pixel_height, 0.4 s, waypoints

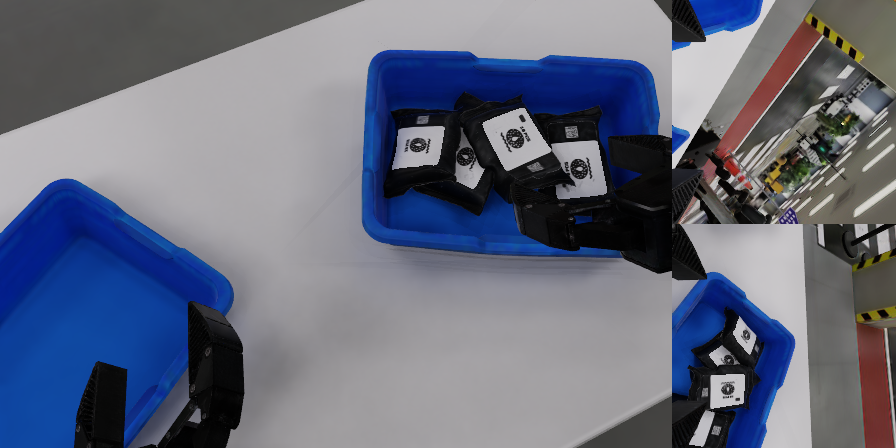R 186 596 335, -43 65 63, 87 10 48, 100. L -131 554 187, -11 17 98, 73 -66 20, 104. Camera 810, 0 90 43, 100 0 0

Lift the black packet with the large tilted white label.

R546159199471525484490 L209301242500515460495
